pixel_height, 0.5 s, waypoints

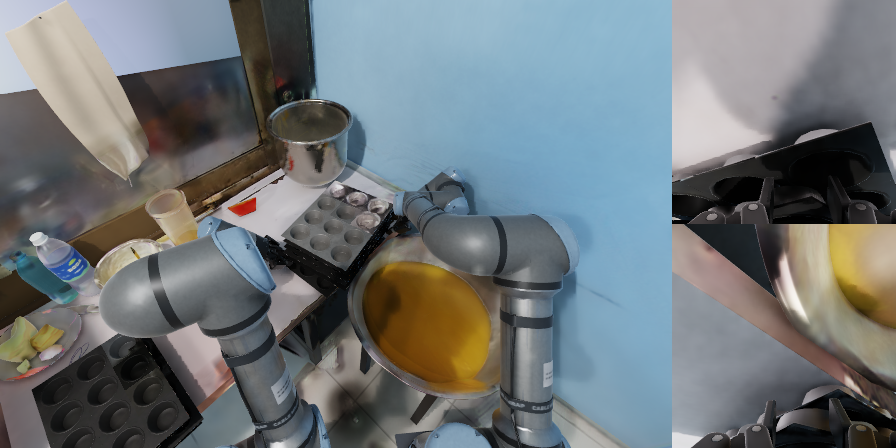R 176 898 807, -64 77 -4, 5 -1 -100, 41. L -193 895 666, 60 77 22, -35 1 93, 40. Camera 952, -2 73 68, 100 3 0

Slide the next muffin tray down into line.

R383234058500516501499 L279254058500517499500
